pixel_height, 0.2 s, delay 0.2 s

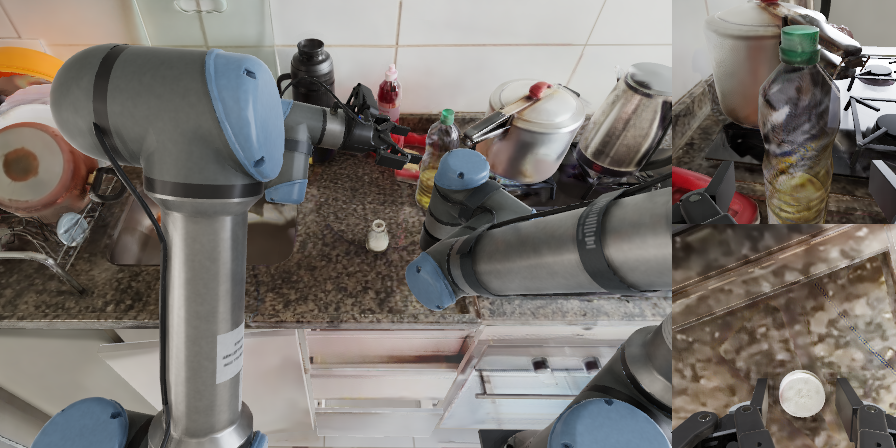R 187 744 482, 0 100 0, -35 0 -94, 48. L 162 577 707, 93 34 15, 16 0 -99, 87. Camera 758, -1 76 65, 100 1 0

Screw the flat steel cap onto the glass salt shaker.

R429279013500500500461 L415146181500500500501
